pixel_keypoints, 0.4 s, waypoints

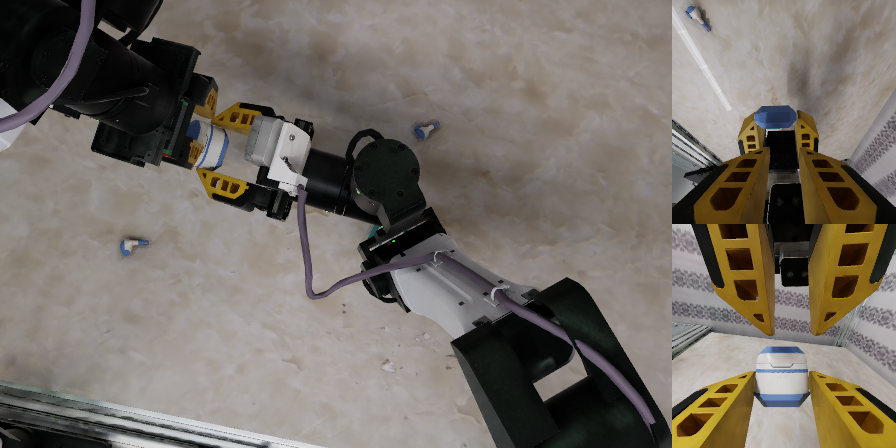R -121 -74 642, -96 -28 2, 28 -96 4, 44. L -126 -86 589, 29 12 95, 31 -95 2, 22. Camera 769, 0 -23 -97

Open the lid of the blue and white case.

R494438502378401505383372502 L300313537383338530367408529
